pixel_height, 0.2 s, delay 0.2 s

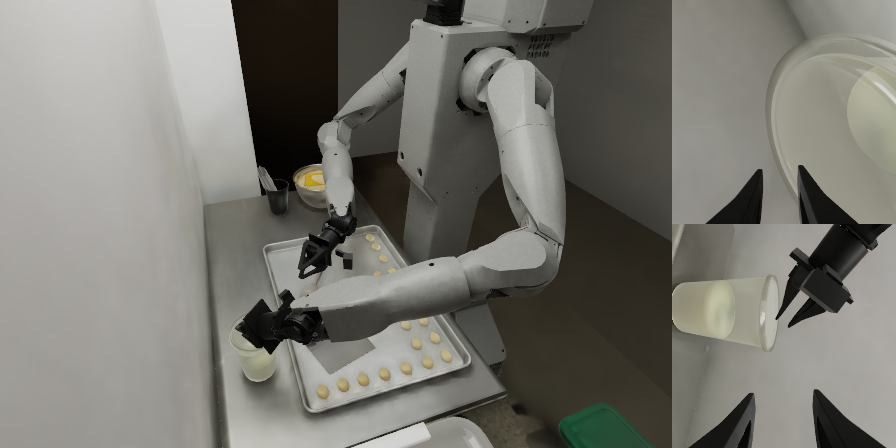R -89 688 759, -52 15 -84, -6 -99 -15, 35. L -217 717 588, -73 57 37, 51 82 -26, 22. Camera 883, 0 58 82, 100 0 0

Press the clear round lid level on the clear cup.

R302270196500499500501 L241331167500500500501
